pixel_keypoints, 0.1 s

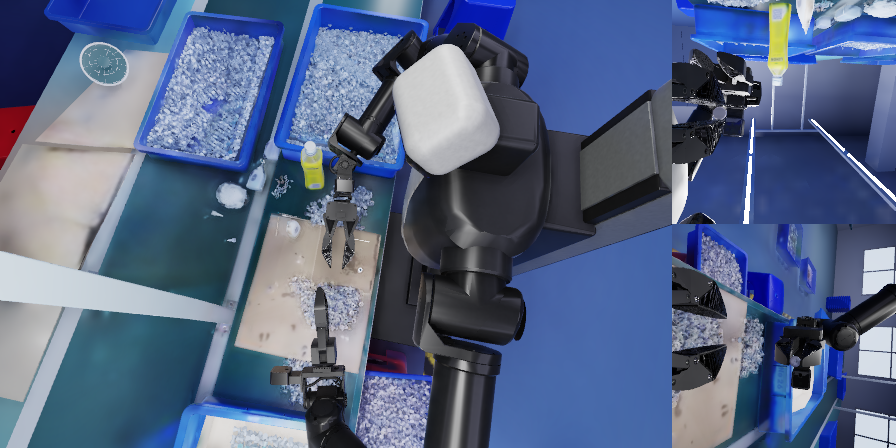R 2 106 899, -8 100 0, -100 -8 -1, 27. L -38 162 819, -8 -99 7, -5 -7 -100, 13. Camera 1047, 0 -30 -95

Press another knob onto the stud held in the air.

R506487508513553528496552526 L488677500484601508485600493
